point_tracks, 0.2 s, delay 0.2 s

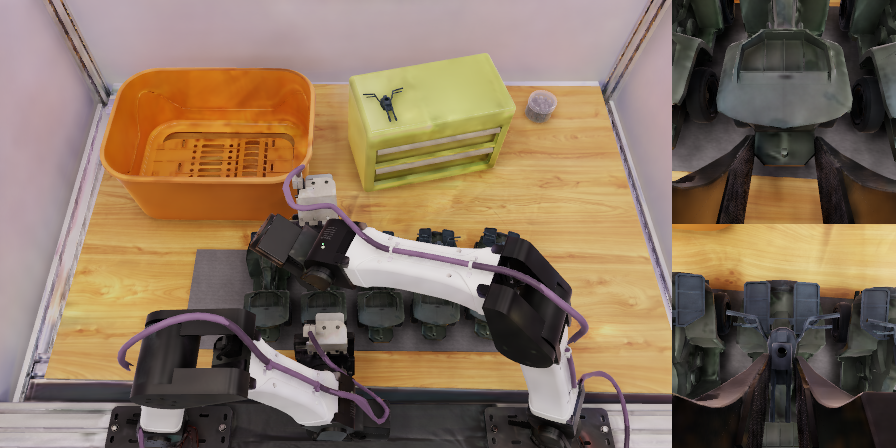R -26 48 962, -1 -26 96, 100 -6 -1, 16. L -19 191 967, -3 -68 73, 100 -4 1, 42. Camera 969, -1 -51 -86
0: (319.4, 276.9, 0.846)
1: (310.7, 252.7, 0.962)
2: (331.4, 251.4, 0.962)
10: (326.1, 398.6, 0.880)
11: (342.7, 334.6, 0.968)
12: (306.7, 336.0, 0.967)

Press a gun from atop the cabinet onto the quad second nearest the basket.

0: (319.3, 278.2, 0.851)
1: (314.8, 254.1, 0.967)
2: (326.4, 253.3, 0.966)
10: (326.1, 398.6, 0.879)
11: (338.9, 334.7, 0.968)
12: (310.6, 335.8, 0.967)
